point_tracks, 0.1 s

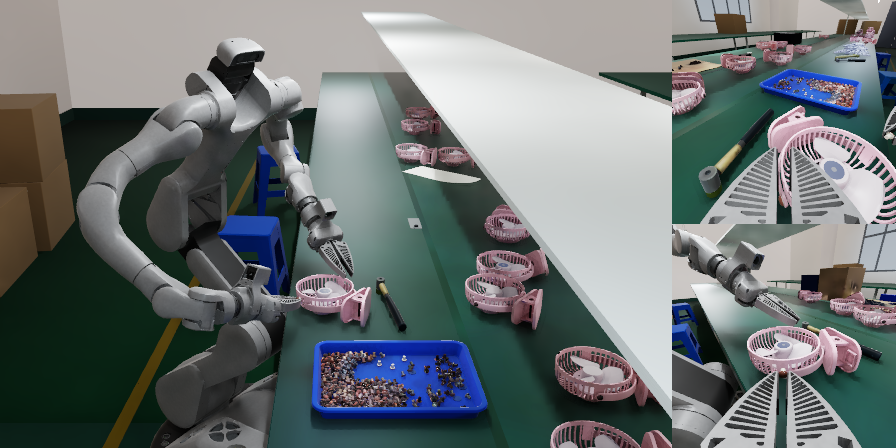R -105 199 1703, 54 6 84, 82 21 -54, 10. L 29 132 1840, 43 72 -55, -87 16 -48, 15. Base. Camera 847, 0 -94 -34
0: (265.0, 303.8, 1.602)
1: (290.0, 300.5, 1.711)
2: (299.3, 303.7, 1.694)
10: (328.1, 240.1, 1.905)
11: (341.0, 273.2, 1.831)
12: (352.0, 270.8, 1.848)
base: (0.000, 0.000, 0.000)

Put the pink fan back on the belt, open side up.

0: (266.4, 307.8, 1.606)
1: (292.1, 304.2, 1.714)
2: (299.9, 306.8, 1.700)
10: (329.1, 243.2, 1.904)
11: (342.0, 276.5, 1.830)
12: (353.5, 273.9, 1.848)
